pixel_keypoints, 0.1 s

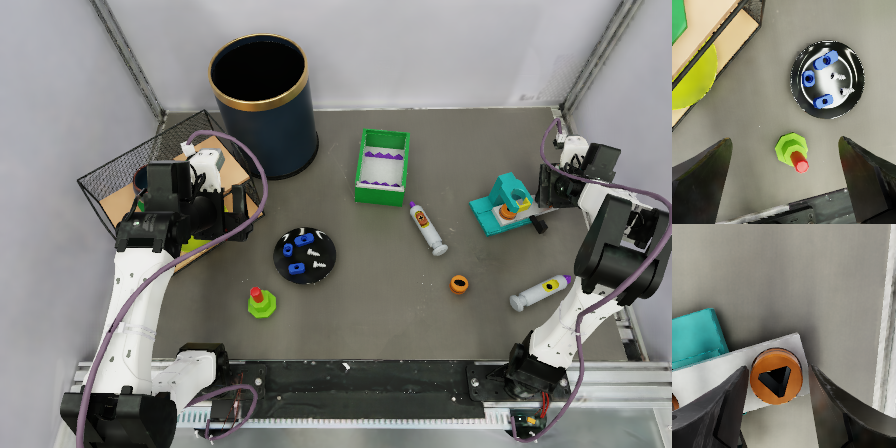R 515 -69 1072, 2 -22 97, 100 -4 -3, 50. L -210 -3 856, 26 -20 94, 97 6 -25, 88. Camera 965, -3 -48 -87

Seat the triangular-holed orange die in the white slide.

R736471499695459499727458499 L358519500419500499367495501
